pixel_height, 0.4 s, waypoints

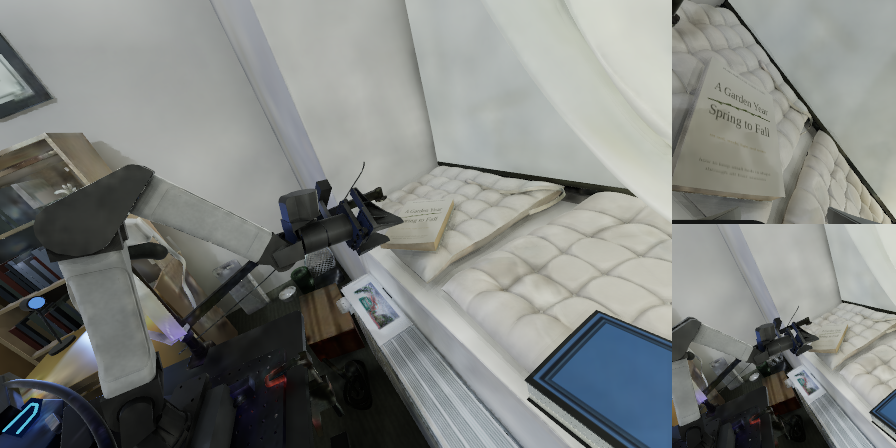R 12 291 470, 84 27 47, 50 -73 -47, 74. Camera 446, -17 43 88, 93 37 0

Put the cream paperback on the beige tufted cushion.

R377245130459472463499
